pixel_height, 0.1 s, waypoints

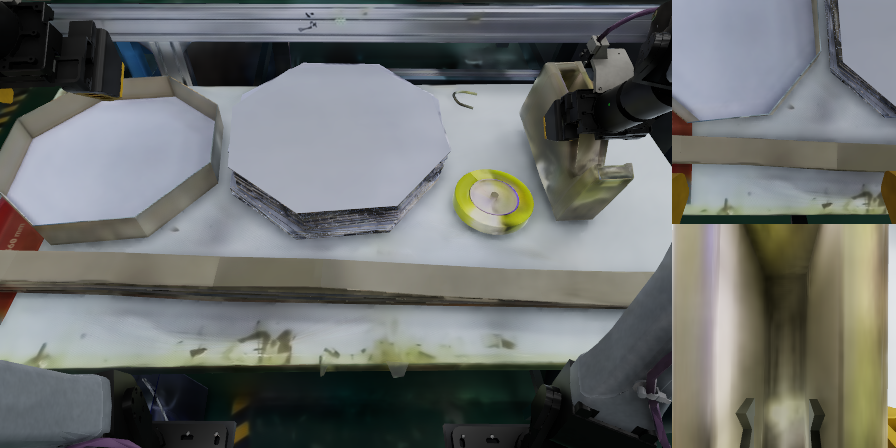R 375 445 526, -3 82 57, 100 0 5, 64. L -275 251 357, 0 89 45, 100 -1 2, 93. Camera 551, 0 80 61, 100 0 0

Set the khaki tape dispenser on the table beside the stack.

R571138080497500501459 L054089299
